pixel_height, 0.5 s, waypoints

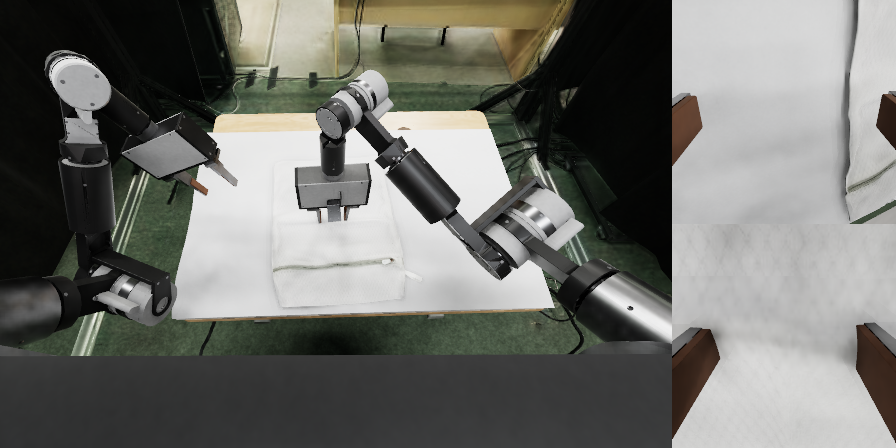R -2 635 377, 0 100 0, -100 0 -8, 52. L -249 556 411, 43 90 0, 90 -43 0, 74. Base. Head 0 60. Camera 650, 1 87 50, 100 -1 0

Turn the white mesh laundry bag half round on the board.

R333218017500500500460 L217185094500500500500 B500500500 E500500
